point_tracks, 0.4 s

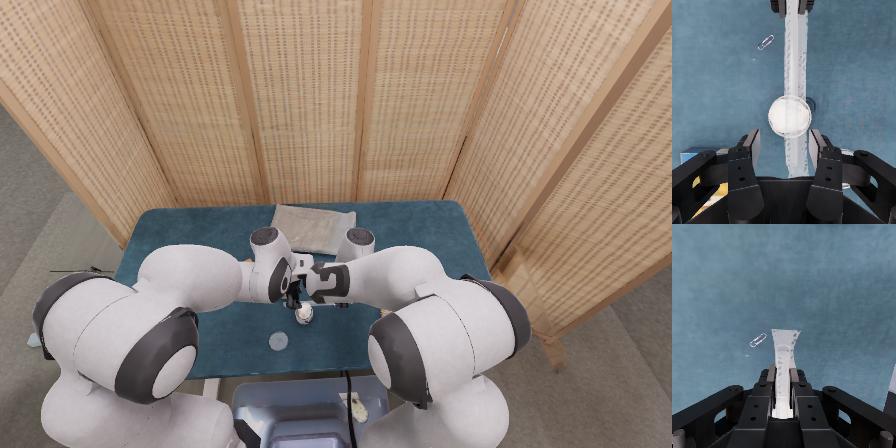R 8 241 1086, -16 64 75, 7 76 -64, 10. L -121 232 1073, 16 62 77, 6 77 -64, 44. Camera 1098, 2 -64 -77
0: (345.3, 279.9, 0.997)
1: (338.2, 295.4, 1.096)
2: (338.9, 303.8, 1.077)
10: (287.5, 278.5, 0.981)
11: (297.6, 307.0, 1.053)
12: (297.7, 288.6, 1.093)

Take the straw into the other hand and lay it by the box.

0: (329.1, 279.6, 0.999)
1: (323.6, 296.3, 1.095)
2: (323.9, 302.0, 1.083)
10: (268.2, 279.3, 0.967)
11: (278.8, 308.2, 1.038)
12: (279.6, 289.6, 1.079)
